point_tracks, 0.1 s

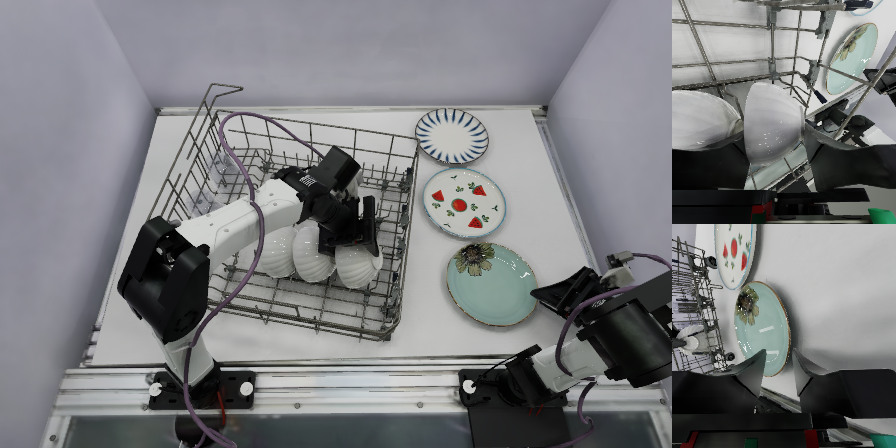R 441 153 845, -38 -33 87, 70 51 50, 41. L 49 56 816, 50 36 79, 87 -17 -47, 64. Camera 856, 0 -50 -87
0: (596.6, 326.9, 0.741)
1: (536.8, 289.5, 0.829)
2: (549.5, 301.7, 0.860)
10: (329.9, 230.9, 0.721)
11: (378.5, 248.3, 0.796)
12: (341.9, 253.8, 0.836)

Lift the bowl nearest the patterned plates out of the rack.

0: (596.7, 326.9, 0.741)
1: (536.8, 289.5, 0.829)
2: (549.4, 301.7, 0.860)
10: (321.2, 230.7, 0.722)
11: (372.1, 248.2, 0.788)
12: (347.8, 253.4, 0.824)
